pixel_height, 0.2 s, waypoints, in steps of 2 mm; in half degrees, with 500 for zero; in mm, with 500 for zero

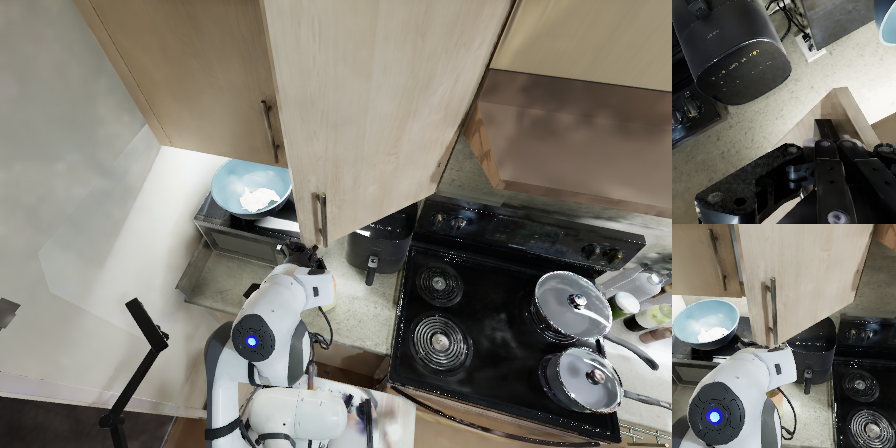R -55 706 378, 20 62 76, -76 -39 51, 0. Camera 1320, 0 84 54, 100 0 0

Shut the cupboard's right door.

R305234306507494484500
